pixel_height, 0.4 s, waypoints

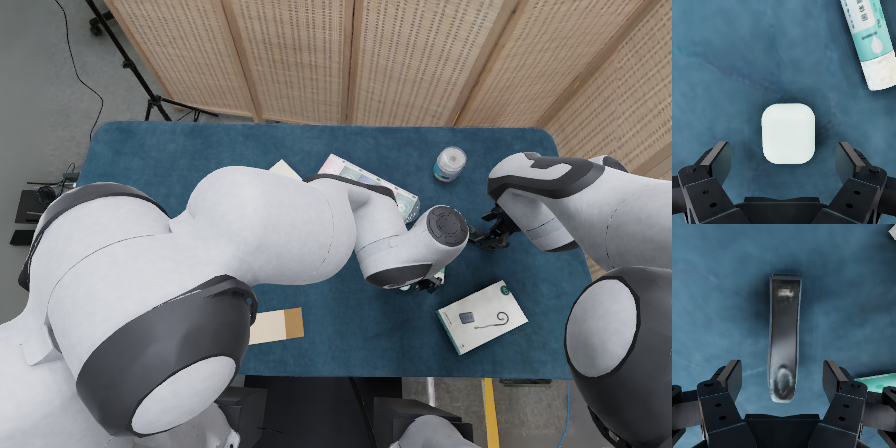R 387 781 313, -22 97 10, -40 0 -92, 59. L 183 810 200, 0 100 0, 82 0 -58, 75. Camera 858, 2 92 38, 100 -2 0

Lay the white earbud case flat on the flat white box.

R485229077500500500501 L404278022499499500499
